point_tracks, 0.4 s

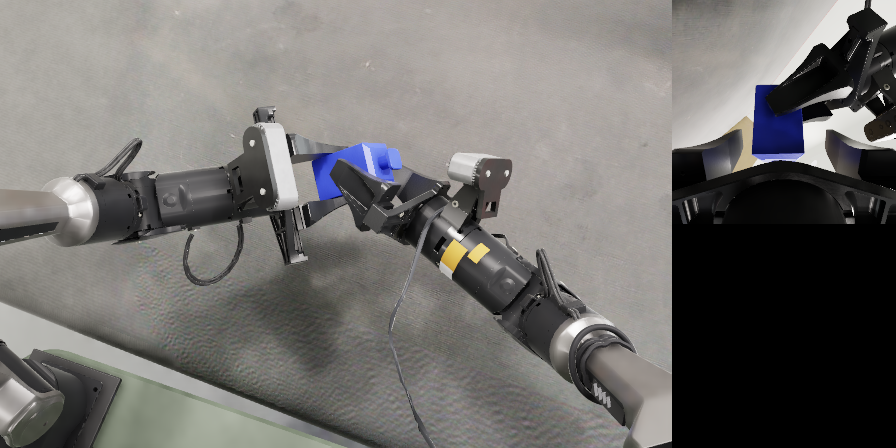R 34 -53 710, -68 -60 42, -57 7 -82, 86. L 5 -51 733, 90 -16 41, -21 -97 8, 45. Camera 793, 0 -39 -92
0: (455.6, 244.3, 0.659)
1: (394.3, 173.1, 0.753)
2: (340.0, 173.8, 0.667)
10: (233.7, 192.6, 0.684)
11: (334.6, 147.2, 0.736)
12: (347.5, 206.0, 0.731)

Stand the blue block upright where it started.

0: (450.6, 238.8, 0.665)
1: (391.5, 169.5, 0.760)
2: (336.2, 168.9, 0.674)
10: (233.6, 192.4, 0.684)
11: (339.0, 167.3, 0.734)
12: (343.0, 185.4, 0.732)
